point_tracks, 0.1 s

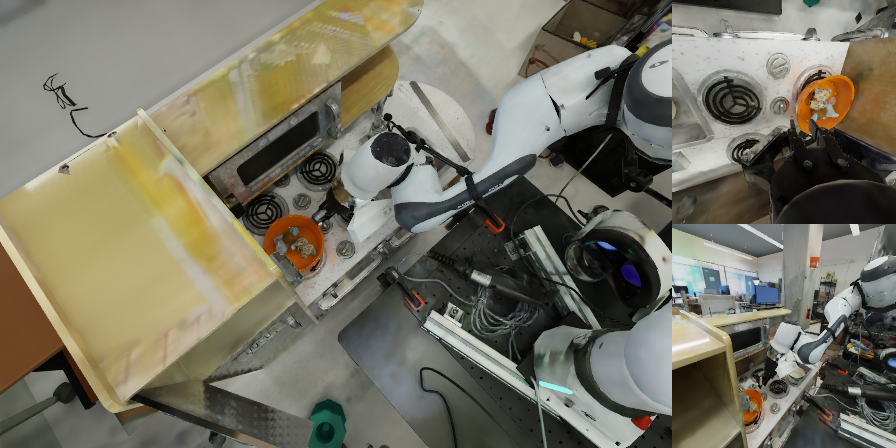R -33 -16 919, -37 34 86, -70 51 -50, 30. Camera 973, 0 -33 -95
0: (341.2, 198.7, 0.815)
1: (330.0, 212.7, 0.931)
2: (315.9, 222.7, 0.906)

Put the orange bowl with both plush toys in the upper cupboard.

0: (336.9, 203.1, 0.841)
1: (326.9, 217.0, 0.957)
2: (313.0, 226.7, 0.932)
